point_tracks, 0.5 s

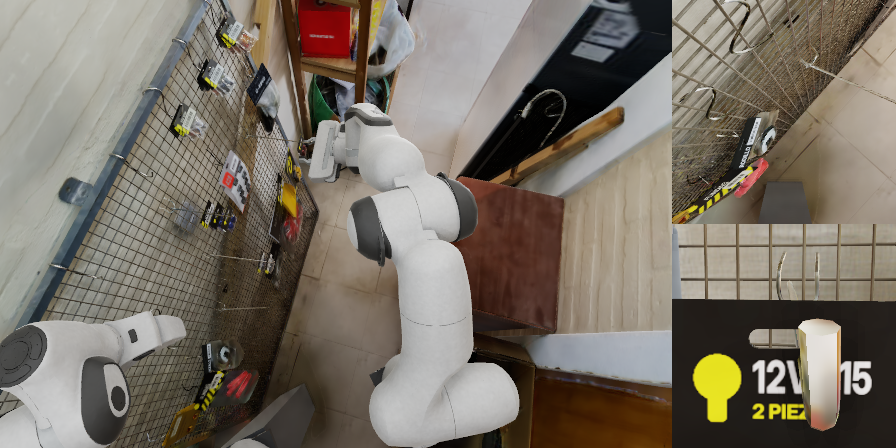R -98 -225 1088, -95 -6 30, 16 -94 32, 40. L -370 249 680, 2 33 94, 89 -43 13, 78. Camera 1219, -2 -32 -95
0: (341.4, 151.5, 1.052)
1: (302.5, 160.1, 1.078)
2: (306.1, 143.1, 1.098)
10: (105.3, 353.4, 0.567)
11: (169.0, 340.4, 0.687)
12: (120.2, 364.8, 0.674)

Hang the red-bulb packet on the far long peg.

0: (340.2, 151.1, 1.057)
1: (301.3, 158.4, 1.082)
2: (304.9, 142.4, 1.100)
